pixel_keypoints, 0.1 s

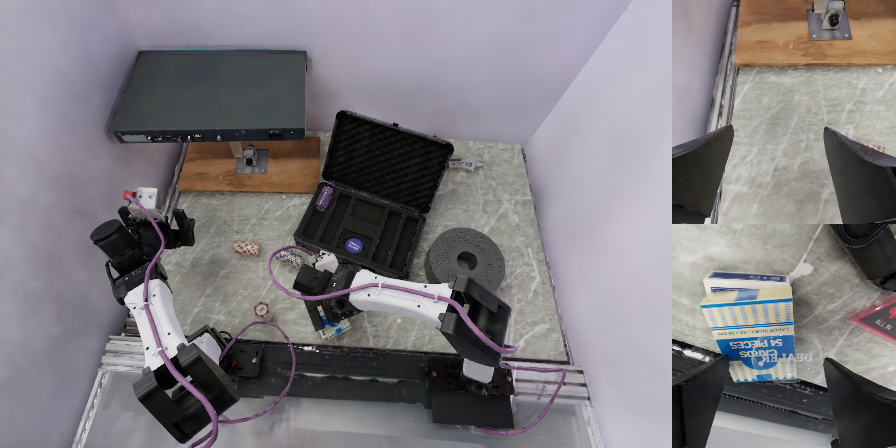R 6 229 898, -7 29 95, 92 -35 18, 86. L -392 -9 859, 3 -67 74, 100 4 -1, 83. Camera 956, 2 -46 -89

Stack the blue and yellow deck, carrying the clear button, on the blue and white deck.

R501633495475650494517623496 L318549500361496500316493500
